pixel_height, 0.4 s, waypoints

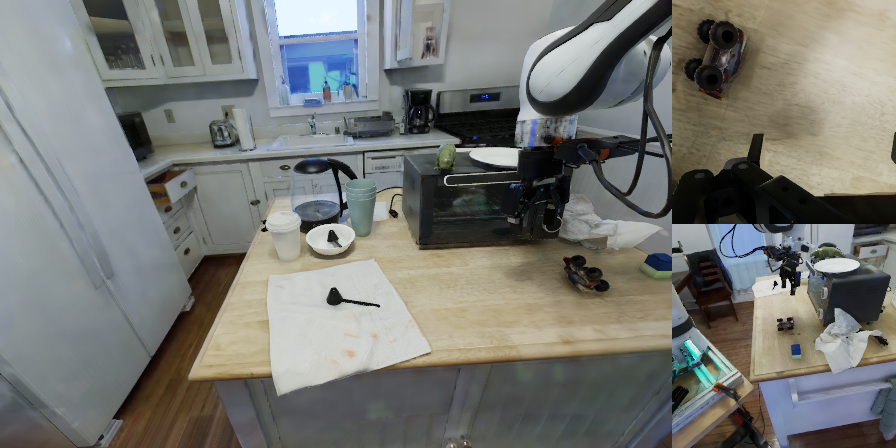R 386 295 484, 4 98 -18, -94 -3 -35, 88. Camera 417, -3 46 89, 100 7 0

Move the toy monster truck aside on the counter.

R580227119497533498499
